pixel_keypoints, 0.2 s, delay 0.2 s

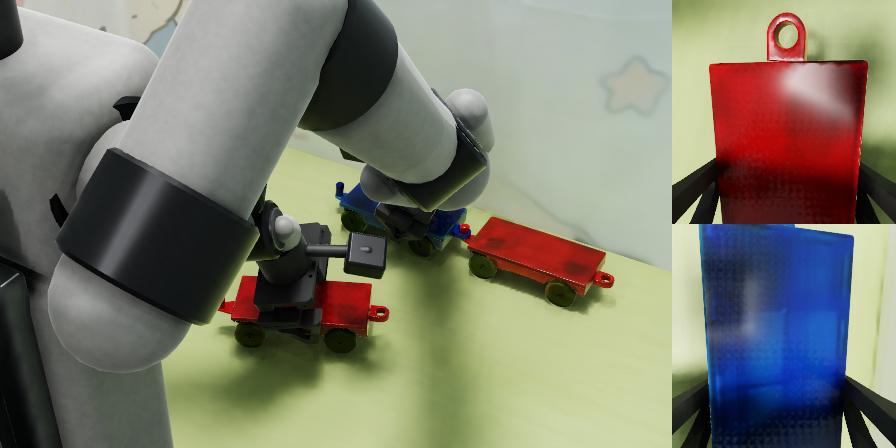R 97 -13 1300, -12 50 86, 48 -73 49, 76. L -26 95 1138, 29 59 75, -9 80 -59, 77. Camera 792, 0 -81 -59

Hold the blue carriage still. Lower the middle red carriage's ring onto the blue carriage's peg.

R592410500559523501589448499 L432459528460603527475508522
